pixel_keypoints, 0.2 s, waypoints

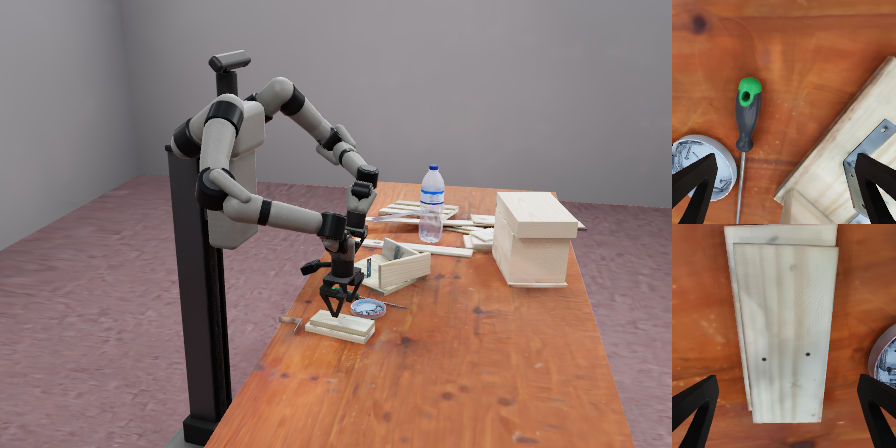R 16 208 1685, 0 94 35, 41 -31 86, 88. L 37 93 1910, -17 96 21, 22 -17 96, 89. Camera 847, 0 -94 -34

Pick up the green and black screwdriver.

R507557499496636496515607500 L508513475511564478500582485
